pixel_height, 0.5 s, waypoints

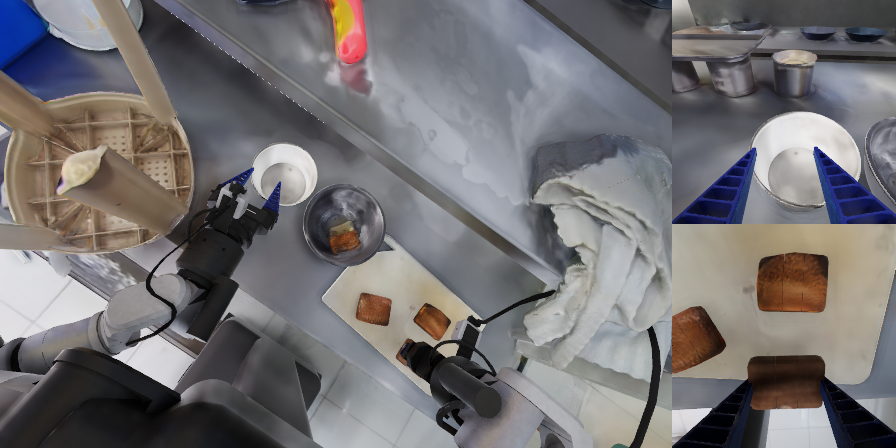R 300 686 -159, 7 99 11, 80 1 -60, 65. L -27 639 200, 43 26 87, 90 0 -44, 58. Camera 760, 18 97 17, 98 -18 0

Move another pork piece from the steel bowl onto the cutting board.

R415362032497507501519 L265179121500500500501
